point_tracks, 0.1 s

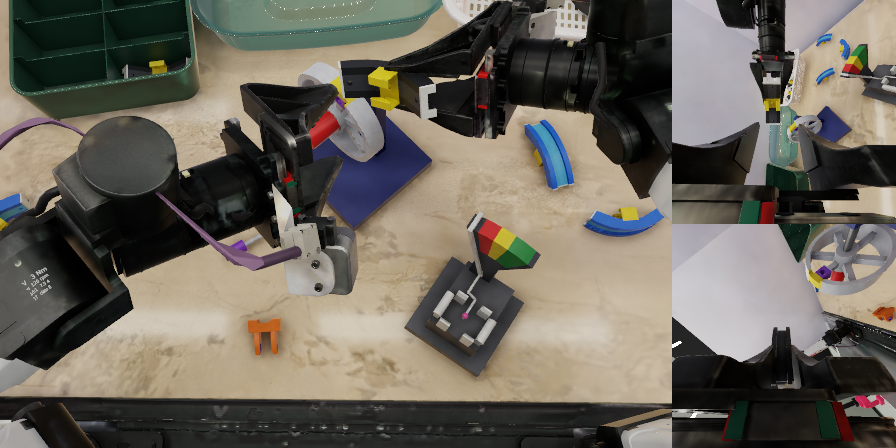R 60 -126 604, -89 -19 41, 13 76 64, 30. L -6 -75 570, 86 -36 35, 9 80 59, 61. Camera 848, -1 -33 -94
0: (543.9, 95.6, 0.554)
1: (402.4, 53.6, 0.588)
2: (406.2, 104.6, 0.619)
10: (192.3, 181.3, 0.527)
11: (333.6, 174.4, 0.594)
12: (324.1, 87.1, 0.546)

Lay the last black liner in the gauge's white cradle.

0: (554.3, 108.9, 0.554)
1: (410.5, 76.2, 0.588)
2: (412.0, 114.0, 0.609)
10: (192.5, 181.1, 0.525)
11: (334.3, 174.5, 0.592)
12: (324.9, 86.0, 0.543)
